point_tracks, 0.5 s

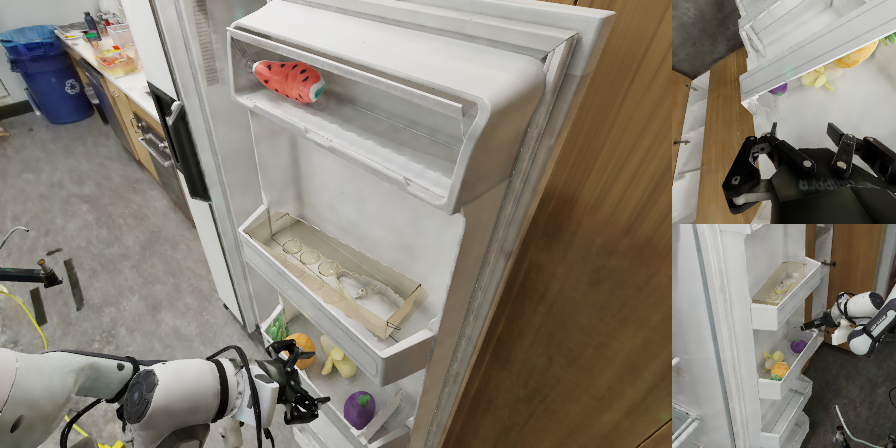R -32 301 762, 68 21 71, -34 -76 56, 86. Camera 915, -3 -76 -65
0: (271.2, 381.7, 0.678)
1: (328.6, 404.7, 0.733)
2: (311.4, 351.9, 0.792)

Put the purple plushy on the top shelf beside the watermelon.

0: (300.7, 375.0, 0.745)
1: (352.2, 402.7, 0.787)
2: (331.2, 360.0, 0.863)
